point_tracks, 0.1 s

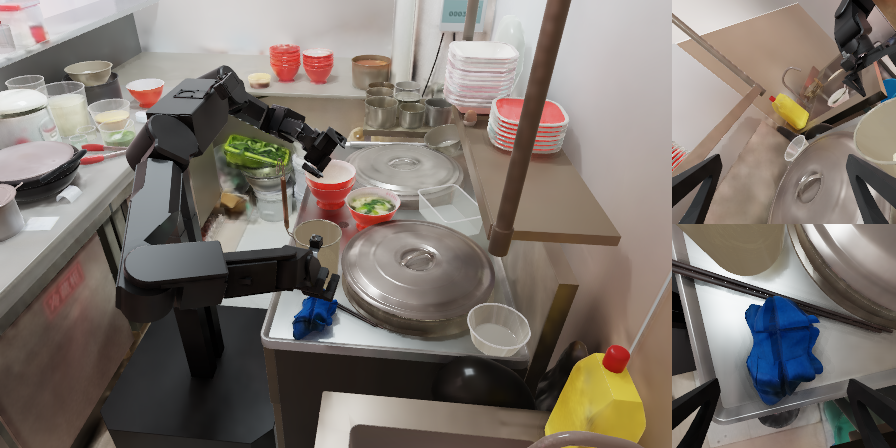R -60 164 1145, 15 51 85, 94 18 -28, 99. L -15 -179 1328, 33 46 -82, -60 78 20, 98. Camera 903, 0 -83 -56
0: (300.9, 270.4, 1.043)
1: (289.1, 286.3, 1.161)
2: (334.6, 297.0, 1.128)
10: (317.9, 146.4, 1.427)
11: (318.5, 177.1, 1.340)
12: (343.3, 143.5, 1.317)

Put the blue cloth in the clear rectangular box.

0: (300.3, 271.3, 1.043)
1: (288.4, 287.1, 1.161)
2: (334.2, 298.0, 1.127)
10: (317.9, 146.3, 1.427)
11: (318.3, 177.3, 1.340)
12: (343.5, 143.1, 1.316)
